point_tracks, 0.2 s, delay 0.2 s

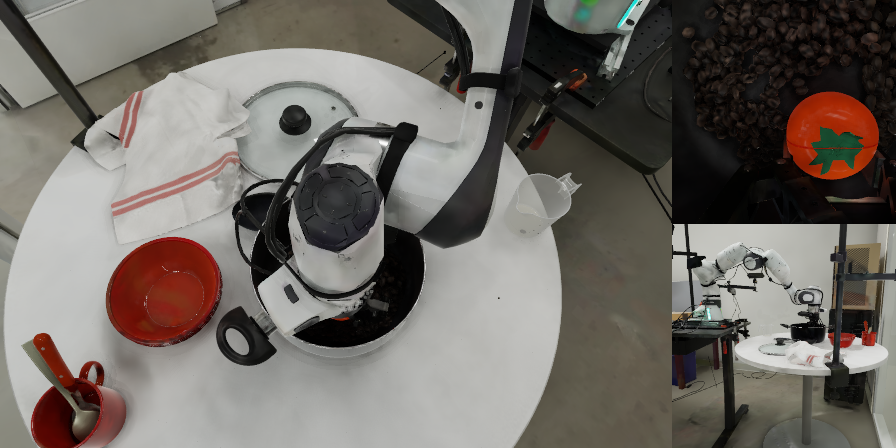R 3 136 646, 0 45 89, 97 21 -11, 54. Camera 663, 0 -46 -89
0: (337.9, 289.7, 0.539)
1: (314.1, 309.1, 0.651)
2: (362.1, 320.6, 0.642)

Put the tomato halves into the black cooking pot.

0: (332.9, 291.4, 0.538)
1: (322.5, 314.4, 0.646)
2: (344.2, 319.7, 0.643)
